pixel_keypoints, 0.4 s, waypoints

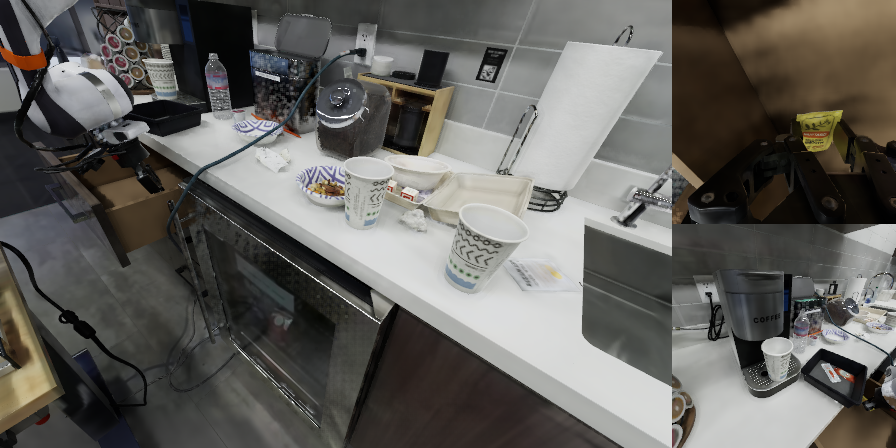R -502 -79 796, 31 77 56, -49 -37 79, 34. Camera 313, 9 -80 -59

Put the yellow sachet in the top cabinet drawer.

R305411520334466536333463502
